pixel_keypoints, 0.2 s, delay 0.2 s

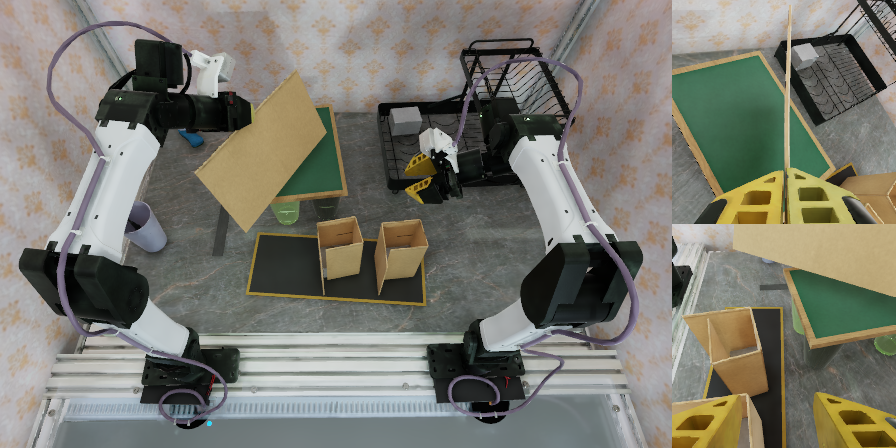R 145 -82 713, -87 19 45, 6 -87 49, 41. L -167 -213 713, 61 -21 77, 79 16 -59, 2. Camera 854, 0 -49 -87

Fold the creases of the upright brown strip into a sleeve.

R648419480579455472580412477 L371355418429360443422354434
